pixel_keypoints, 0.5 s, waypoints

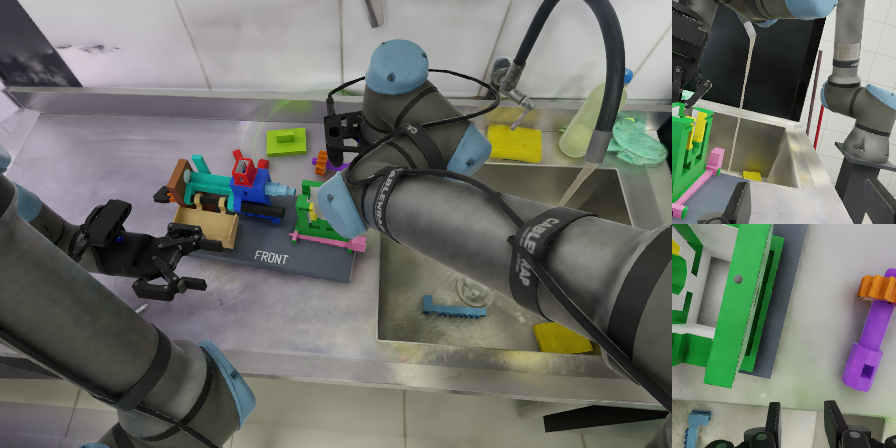R 65 -85 819, -6 36 93, -9 -93 35, 33. L -202 67 691, 99 11 -10, -15 71 -69, 75. Camera 1020, -4 -48 -88

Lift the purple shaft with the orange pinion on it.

R548350595526421571531388579 L308548500367595503387531498
